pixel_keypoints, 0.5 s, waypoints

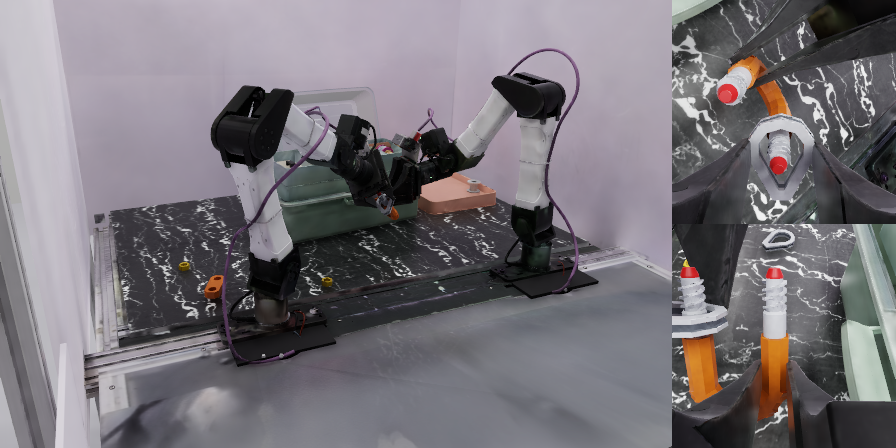R 113 -59 1405, -88 30 -37, -47 -40 79, 17. L 106 -61 1338, 45 19 87, 85 -41 -34, 42. Camera 583, 0 -93 -37

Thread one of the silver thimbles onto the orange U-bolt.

R587444500548466505544462495 L528449509552463514545469503
